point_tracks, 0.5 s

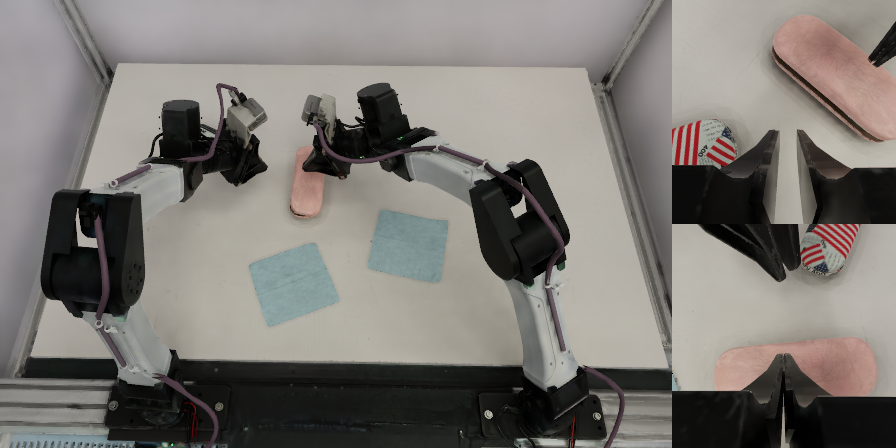R -55 -111 1026, -91 7 40, 15 -86 49, 0. L -143 -118 1044, 68 -22 69, 63 67 -40, 12. Camera 938, -1 -49 -87
0: (366.6, 157.2, 0.978)
1: (305.8, 169.3, 1.021)
2: (307.6, 160.7, 1.031)
10: (207.3, 171.9, 0.961)
11: (265.5, 167.3, 1.037)
12: (255.8, 156.7, 1.050)

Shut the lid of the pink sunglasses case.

0: (363.8, 166.3, 1.012)
1: (305.9, 175.9, 1.060)
2: (308.2, 167.7, 1.070)
10: (207.4, 172.3, 0.961)
11: (265.6, 167.9, 1.038)
12: (255.9, 157.3, 1.051)
